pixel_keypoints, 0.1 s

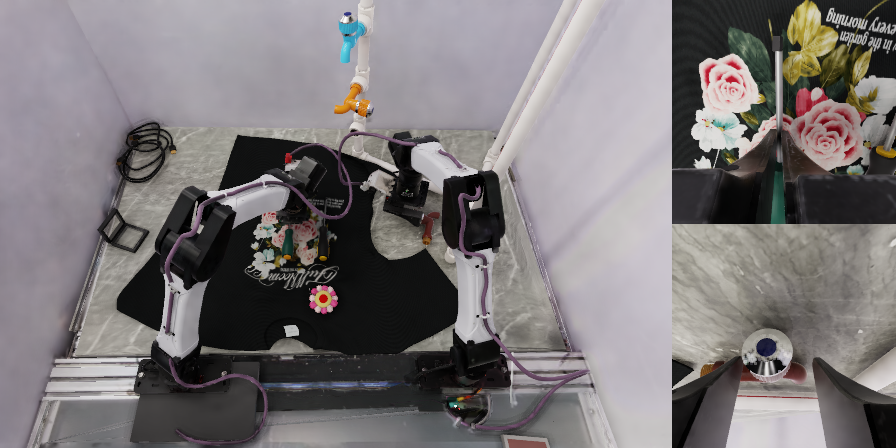R 220 -31 1104, 4 51 86, 28 -83 49, 60. L -122 -13 1071, -16 5 99, 99 4 16, 5. Camera 945, 3 -53 -85

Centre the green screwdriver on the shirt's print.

R585452517578501522581484505 L456493512464498513445498509
